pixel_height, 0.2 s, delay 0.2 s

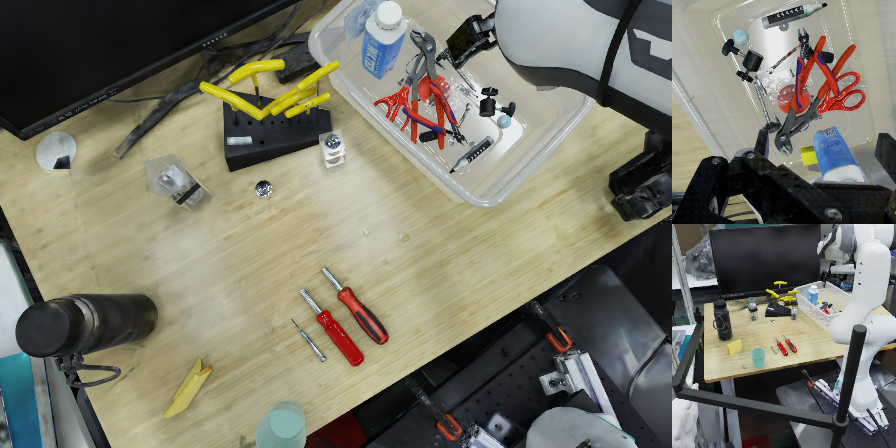R 206 528 322, -9 99 10, -92 -5 -38, 88. Camera 746, 0 99 16, 100 0 0

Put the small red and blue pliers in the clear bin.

done
